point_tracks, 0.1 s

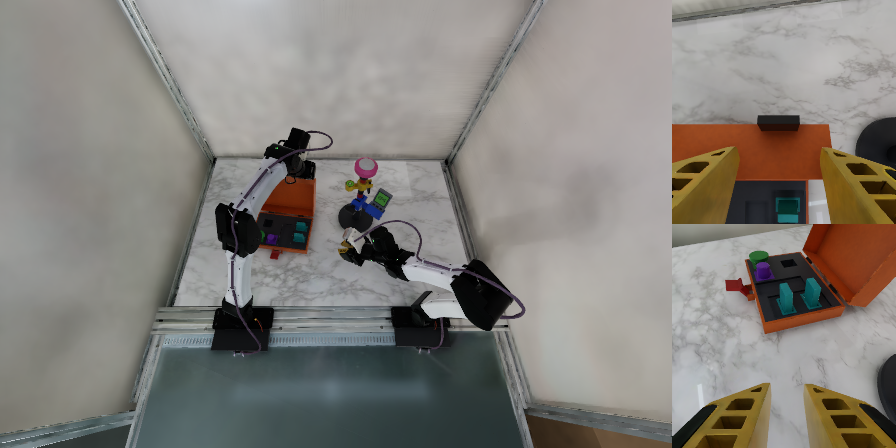R 22 85 943, -81 -8 58, 41 -79 45, 22. L -128 -195 988, 6 -3 100, 99 12 -5, 54. Camera 969, 2 -50 -87
0: (371.7, 252.5, 0.873)
1: (339.7, 252.5, 0.934)
2: (344.3, 242.9, 0.952)
10: (295.3, 166.1, 0.868)
11: (311.6, 173.3, 0.986)
12: (292.4, 171.1, 0.990)

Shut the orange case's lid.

0: (373.1, 255.2, 0.873)
1: (341.3, 255.3, 0.934)
2: (345.9, 245.7, 0.954)
10: (295.1, 165.8, 0.868)
11: (311.5, 173.0, 0.986)
12: (292.2, 170.8, 0.989)
